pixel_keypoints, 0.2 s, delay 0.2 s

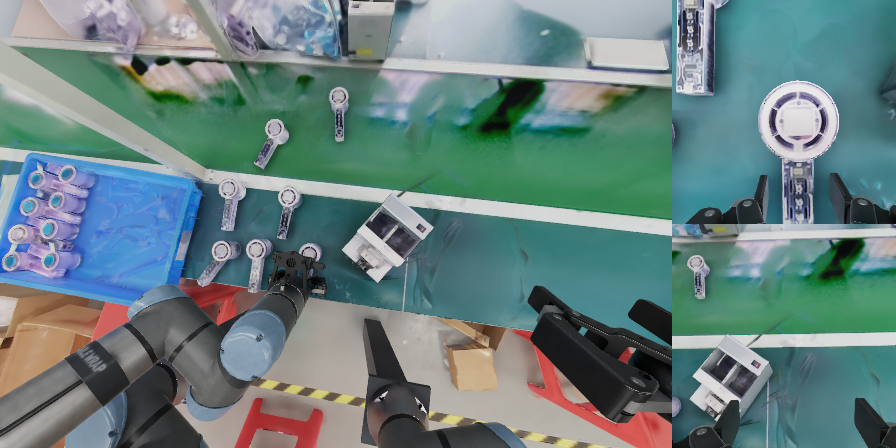R 237 72 214, 12 -34 93, 99 13 -8, 88. L -81 133 601, 10 -10 99, 98 18 -9, 51. Camera 654, -7 -14 -99

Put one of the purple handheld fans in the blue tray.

L458598526477574524466571518
